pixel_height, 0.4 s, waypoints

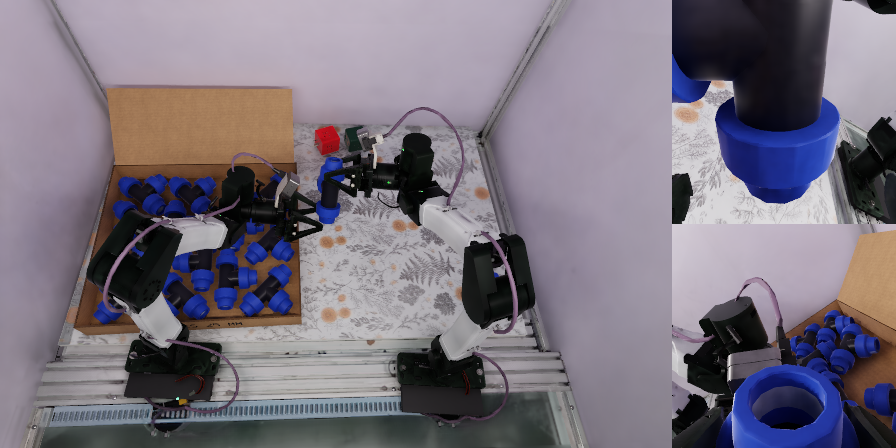R 41 705 534, -99 8 12, 15 51 85, 56. L 11 795 472, 99 12 -1, 6 -54 -84, 93. Camera 989, 6 87 50, 100 -7 0

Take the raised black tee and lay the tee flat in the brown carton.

R332172284500500500484 L324211205505497499501
